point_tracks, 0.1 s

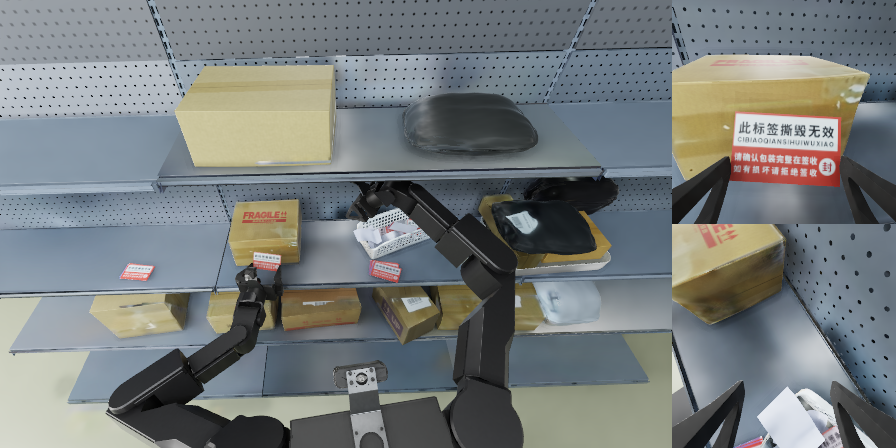R 57 -47 1070, -58 29 77, 46 -66 60, 67. L -212 133 1040, 12 -69 71, 99 6 -11, 84. Base. Camera 925, -2 -68 -73
0: (380.5, 195.2, 0.978)
1: (348.1, 217.8, 1.044)
2: (360.3, 200.1, 1.096)
10: (254.1, 302.1, 0.955)
11: (282.4, 269.5, 1.035)
12: (248.9, 266.9, 1.046)
base: (0.000, 0.000, 0.000)

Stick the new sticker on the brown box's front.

0: (362.4, 198.0, 0.976)
1: (331.4, 220.3, 1.044)
2: (345.1, 202.4, 1.095)
10: (253.7, 303.2, 0.965)
11: (280.2, 268.9, 1.041)
12: (247.9, 267.1, 1.051)
